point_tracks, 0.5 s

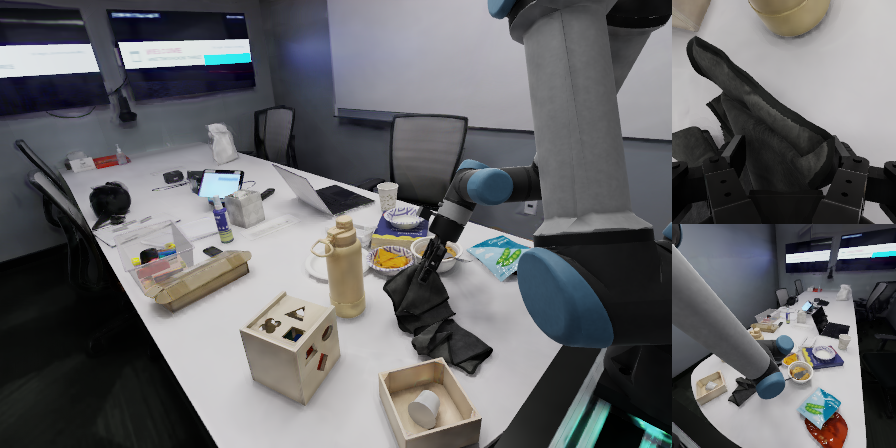R 221 129 856, -41 90 14, 15 -8 98, 58. Camera 589, -9 -90 -42
0: (444.2, 232.5, 0.840)
1: (424.3, 278.6, 0.818)
2: (421.3, 271.6, 0.894)

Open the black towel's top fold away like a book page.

0: (433.7, 240.7, 0.865)
1: (411.6, 284.5, 0.852)
2: (418.9, 280.1, 0.921)
